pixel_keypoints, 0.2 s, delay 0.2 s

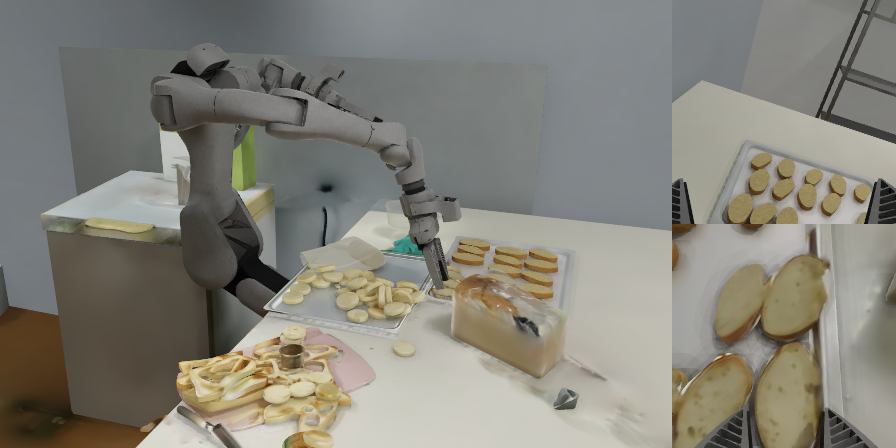R 267 140 1821, 30 93 21, -36 32 -88, 46. L 115 -306 2102, 88 44 -19, -23 4 -97, 119. Camera 803, 0 -94 -34

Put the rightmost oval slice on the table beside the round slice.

R592519500609576501602592497
